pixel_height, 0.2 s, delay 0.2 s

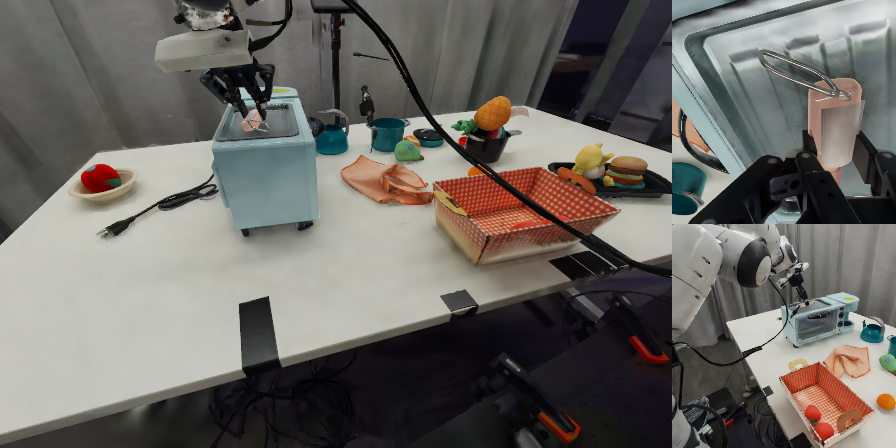R -170 159 573, 8 93 36, -99 6 9, 32. Camera 382, -1 61 79, 100 2 0

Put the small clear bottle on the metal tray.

R254115219501500501468
